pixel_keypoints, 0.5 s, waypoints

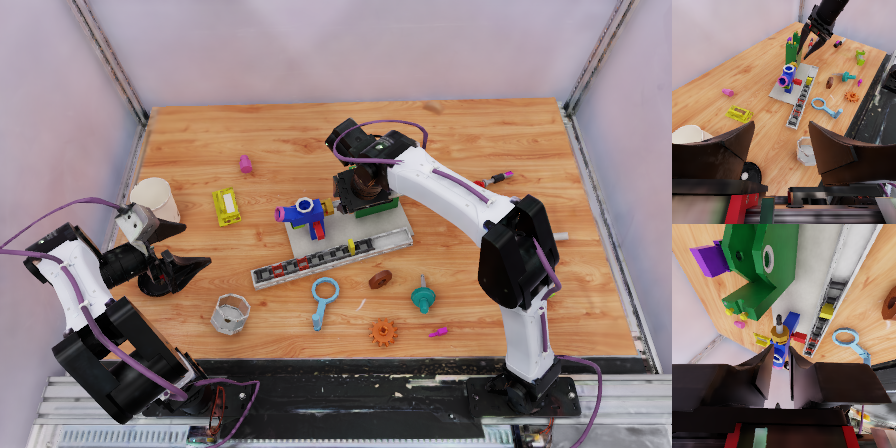R 13 -48 964, -8 16 98, 27 95 -13, 21. L -260 35 853, 77 -43 47, 63 65 -42, 85. Camera 955, -4 -51 -86

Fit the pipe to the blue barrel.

R563466441546447450554508450 L292577500372560499341499501
